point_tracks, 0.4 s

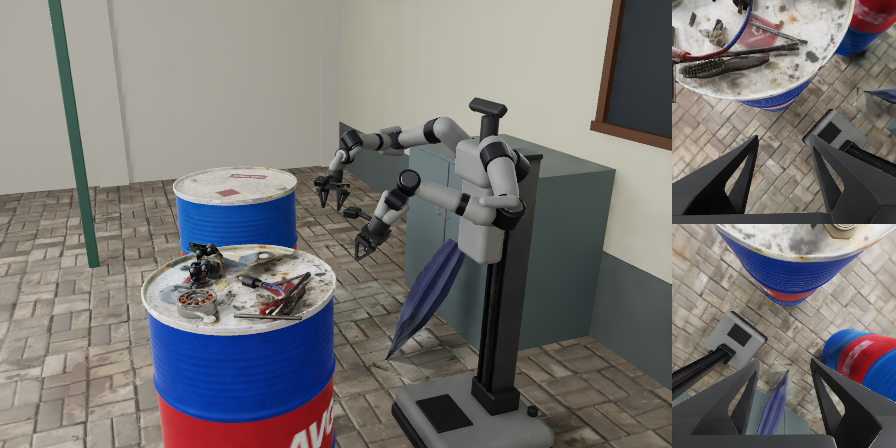R -18 -64 2181, -13 98 13, -86 -18 49, 62. L 79 85 1757, -42 75 51, 45 -32 84, 62. Base. Camera 824, 0 -94 -34
0: (335.3, 173.7, 2.166)
1: (340.7, 208.2, 2.161)
2: (321.6, 204.6, 2.201)
10: (381.4, 222.2, 1.696)
11: (368.3, 248.1, 1.791)
12: (357.0, 258.0, 1.723)
base: (0.000, 0.000, 0.000)

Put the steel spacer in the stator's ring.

10: (381.4, 222.2, 1.696)
11: (368.4, 248.1, 1.791)
12: (357.0, 258.1, 1.723)
base: (0.020, 0.000, 0.004)
